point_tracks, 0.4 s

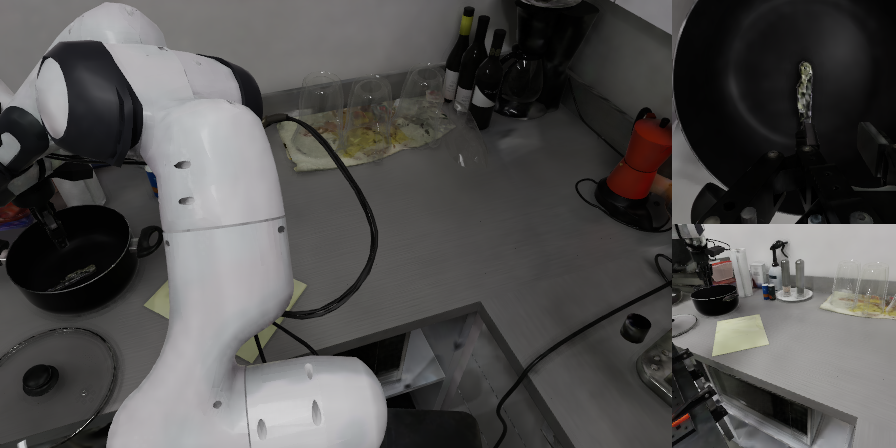R -554 28 973, -3 69 72, 67 55 -50, 35. Camera 874, 0 -69 -73
0: (32.6, 193.8, 0.886)
1: (52.9, 230.3, 0.987)
2: (63.4, 246.0, 0.959)

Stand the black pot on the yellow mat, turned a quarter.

0: (44.9, 206.2, 0.835)
1: (65.7, 241.4, 0.938)
2: (77.6, 259.1, 0.910)
